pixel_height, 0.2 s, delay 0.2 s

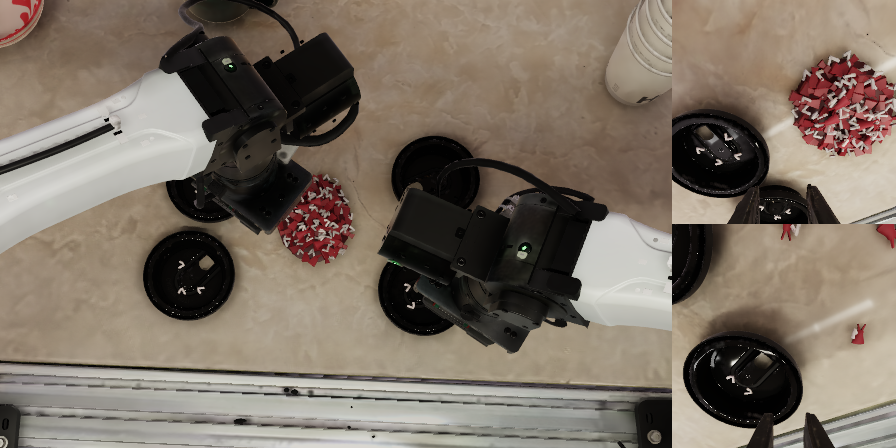R 130 803 125, -7 100 2, 83 7 -55, 20. L -69 797 225, -1 100 -1, 80 0 -60, 31. Camera 860, 1 97 24, 100 -1 0

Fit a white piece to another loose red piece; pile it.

R429285059502499503500 L149147063513578497501
